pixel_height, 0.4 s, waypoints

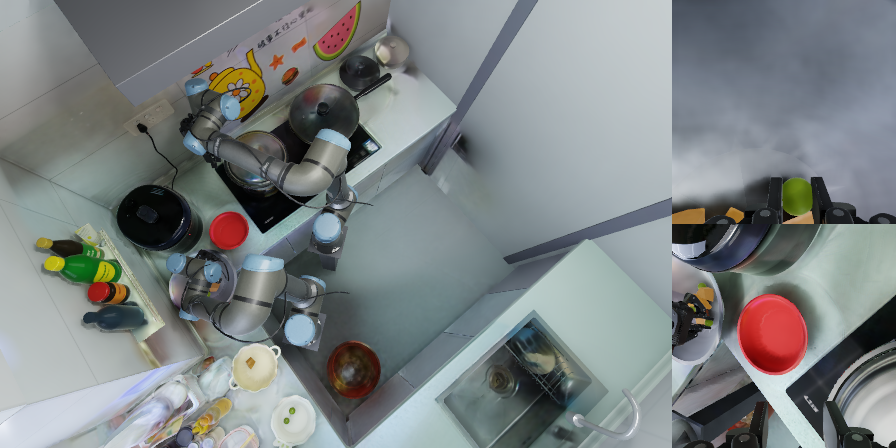R -478 1233 595, -5 88 -47, 10 47 87, 40. L -544 1556 167, 20 98 -8, 91 -21 -37, 21. Camera 1582, 0 96 27, 100 0 0

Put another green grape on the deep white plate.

R216162349500500500501 L217279036501500500499
